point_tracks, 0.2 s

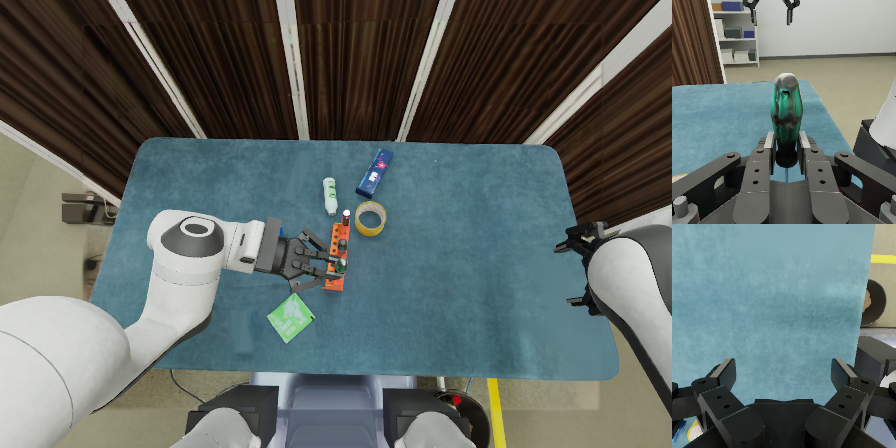R 421 93 549, 1 35 94, 1 94 -35, 85. L -3 89 613, 93 24 26, -14 93 -35, 20. Camera 848, 0 -34 -94
0: (626.2, 259.4, 0.437)
1: (559.4, 247.1, 0.567)
2: (575.3, 304.5, 0.531)
10: (276.1, 255.0, 0.581)
11: (332.9, 277.3, 0.606)
12: (335.7, 258.3, 0.620)

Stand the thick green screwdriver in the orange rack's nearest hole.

0: (626.2, 259.3, 0.437)
1: (559.4, 247.1, 0.567)
2: (575.3, 304.5, 0.531)
10: (275.5, 256.3, 0.589)
11: (333.1, 272.3, 0.614)
12: (334.5, 262.5, 0.621)
